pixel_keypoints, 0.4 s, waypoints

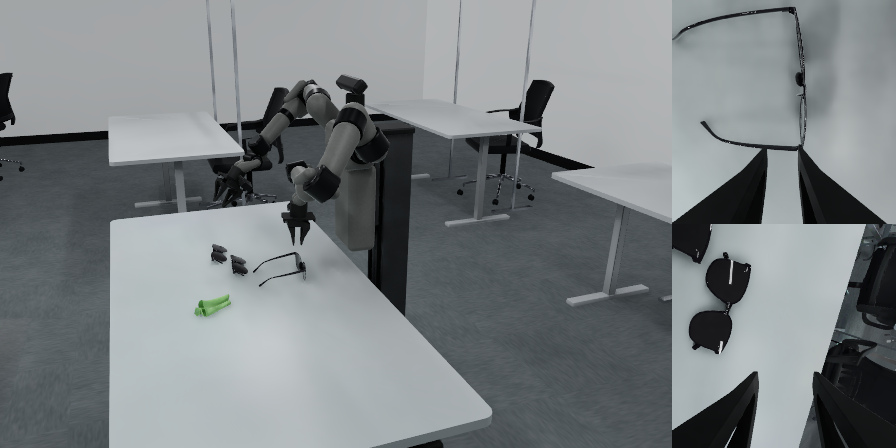R -411 -79 2098, -49 86 -15, -61 -46 -65, 39. L -125 57 1916, -6 94 34, 97 -2 23, 22. Base. Camera 840, 0 -94 -34

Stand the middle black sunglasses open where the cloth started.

R402424500390472498380462502 L453447500459499501443499500 B500500500
